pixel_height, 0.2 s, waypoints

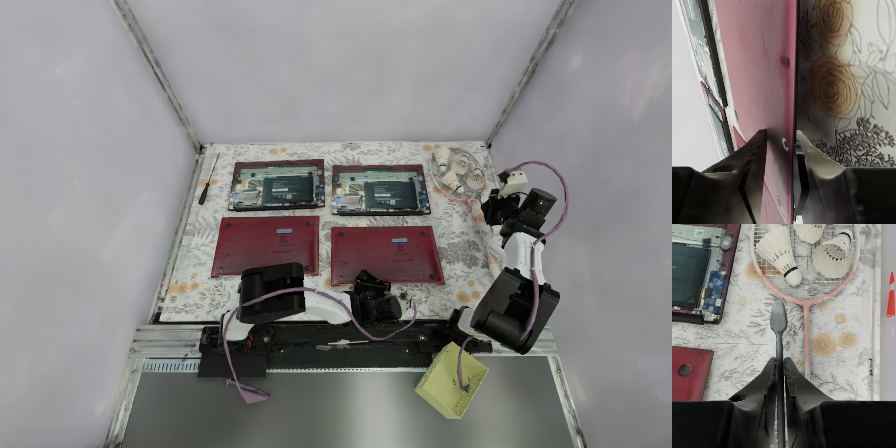R 424 816 534, -12 45 88, 99 1 13, 5. L 74 951 367, 29 53 80, 0 83 -55, 21. Camera 982, -2 86 50, 100 2 0

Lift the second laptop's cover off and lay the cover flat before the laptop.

R481204166498494501495 L366280031499499500497
